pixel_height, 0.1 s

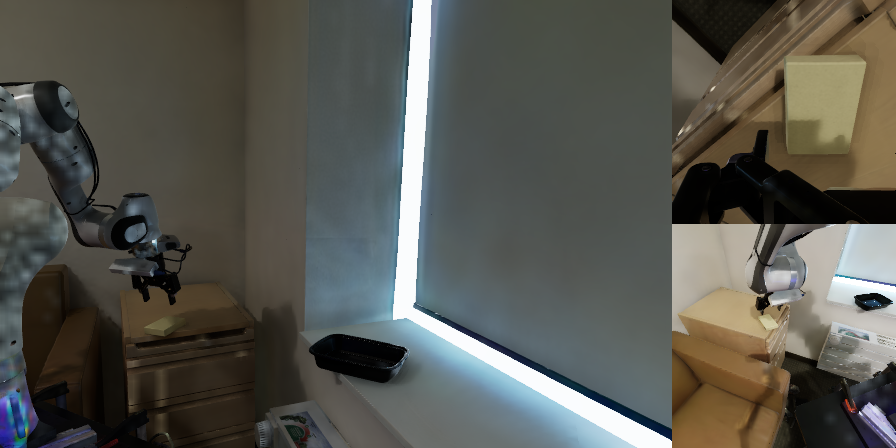R -527 440 1372, 7 97 24, -96 0 29, 89. Camera 530, 0 13 99, 100 -2 0

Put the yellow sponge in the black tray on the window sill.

R162310063500497500499
